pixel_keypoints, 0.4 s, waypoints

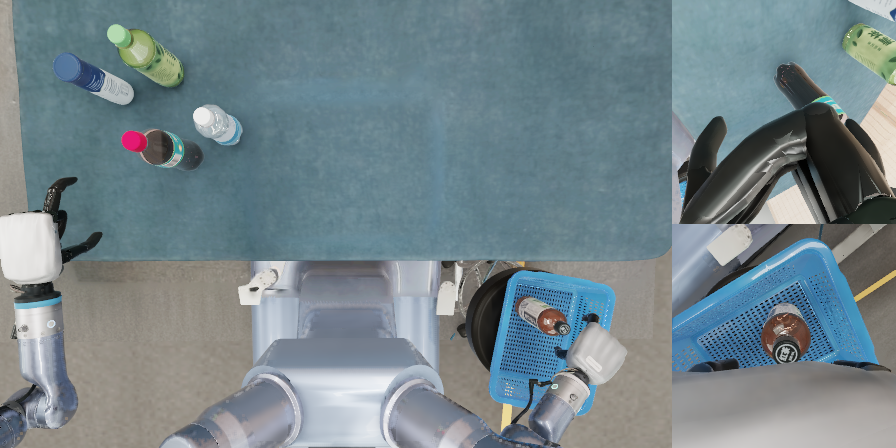R 520 245 869, 2 -6 100, 62 -78 -6, 78, tips -14 86 127, -25 150 133, -27 83 82, -42 84 70, -57 82 62. L -423 -24 663, 45 -49 75, -4 -85 -53, 95, tips 21 74 135, 32 156 133, 32 80 80, 44 82 66, 61 82 59. Camera 845, -2 7 -100

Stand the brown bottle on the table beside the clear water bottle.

R760690538712686533742634533t500501499i500500500 L174535500238434502261519498t500500500
